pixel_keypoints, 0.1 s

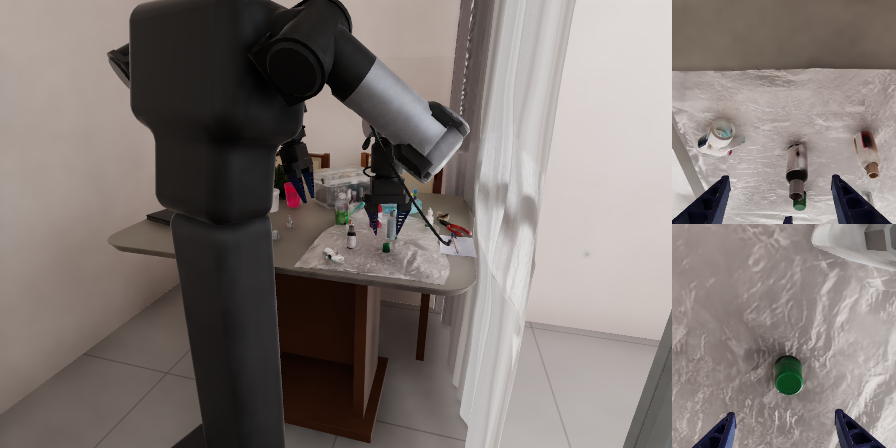R 136 19 1042, -1 92 38, 100 -2 7, 56. L -78 -73 1064, 22 95 22, 29 -28 91, 58. Camera 442, 0 -94 -35

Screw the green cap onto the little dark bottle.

R553447500535511499566510500 L463395498478454500470464508
